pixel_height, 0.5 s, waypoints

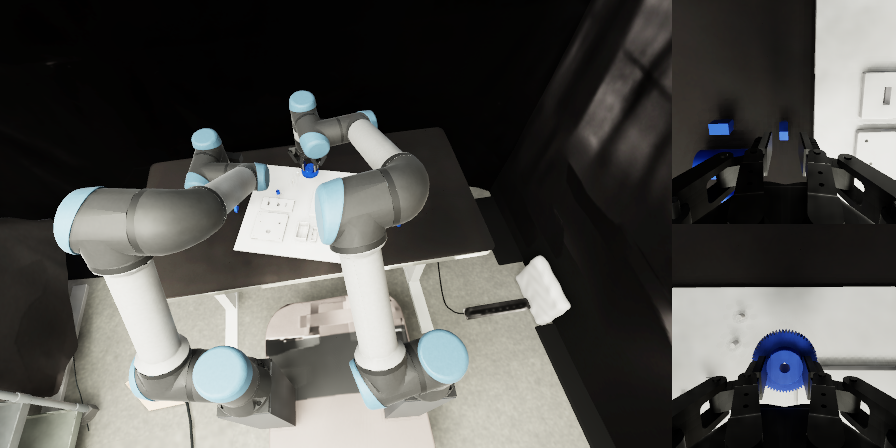R -117 965 851, -2 100 4, 99 2 -15, 31. L -384 1011 746, 0 100 0, 98 0 -19, 25. Camera 1076, -2 85 53, 100 2 0

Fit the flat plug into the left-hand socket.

R292173068501499500469 L233200064500499500501
